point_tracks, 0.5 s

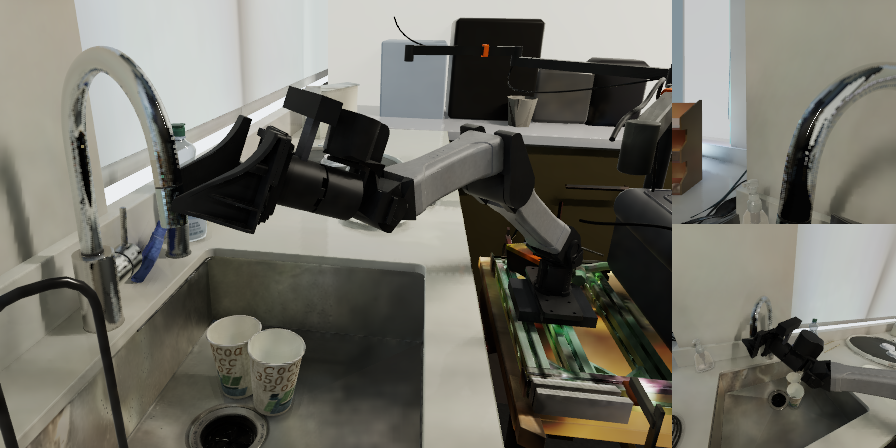R -160 -28 523, -84 -19 -51, -44 -32 84, 74. Camera 403, 1 -93 -36
0: (283.2, 219.4, 0.584)
1: (186.4, 209.8, 0.483)
2: (169.5, 183.7, 0.562)

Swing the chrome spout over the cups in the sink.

0: (266.7, 223.9, 0.582)
1: (165.9, 218.7, 0.481)
2: (151.0, 190.8, 0.559)
